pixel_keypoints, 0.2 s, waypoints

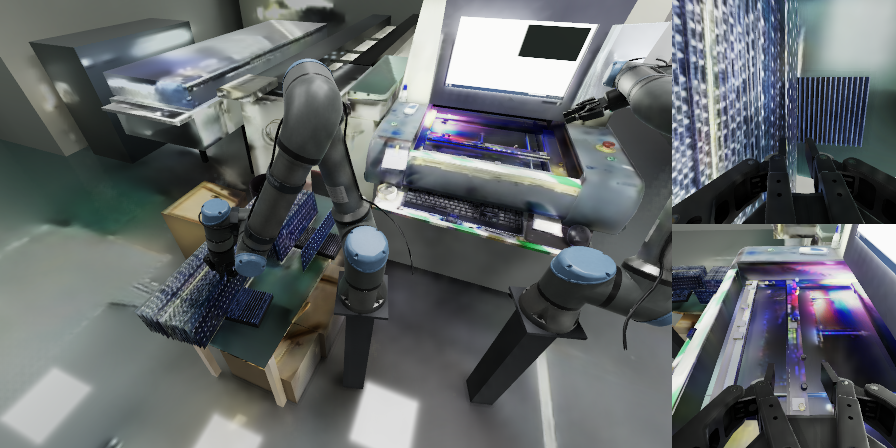R 858 -395 1136, -75 24 61, 36 -62 70, 50. L -374 181 1041, -15 71 69, 96 28 -8, 21. Camera 1007, 0 -75 -67

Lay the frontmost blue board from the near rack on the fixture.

R771318500731346504728337497 L380546511395584506382578511
